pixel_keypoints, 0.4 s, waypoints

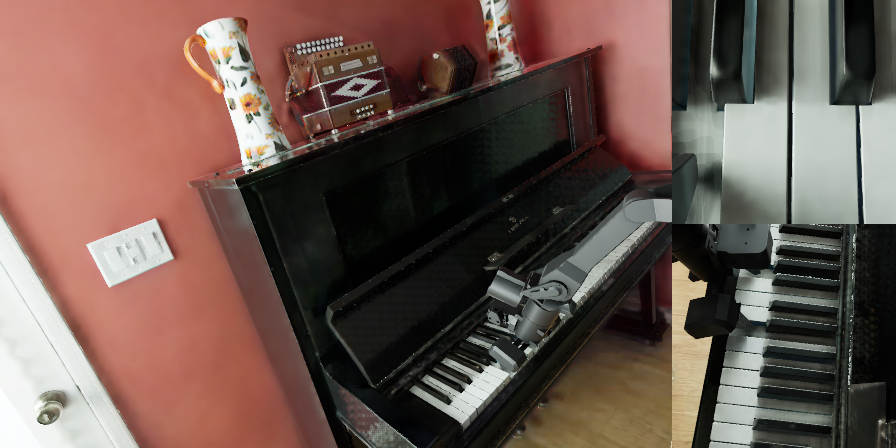R 405 292 821, -1 76 65, 78 -40 48, 86. Camera 627, -28 -91 -30

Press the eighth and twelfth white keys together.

R697629488664699485691658490
